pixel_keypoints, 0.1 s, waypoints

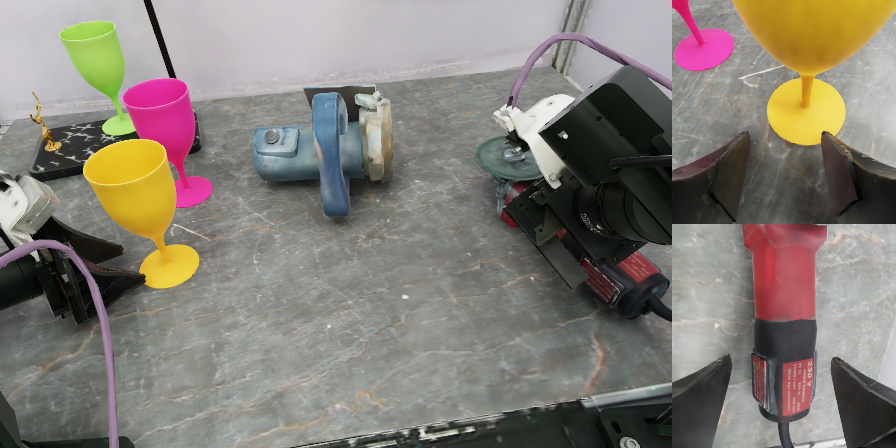R 273 9 495, 11 -2 99, 78 -61 -10, 80. L -267 47 566, 73 -35 59, 67 53 -51, 59. Camera 441, -4 -73 -68

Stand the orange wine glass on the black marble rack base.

R812519500710555500789468500 L181635484307594469280537483
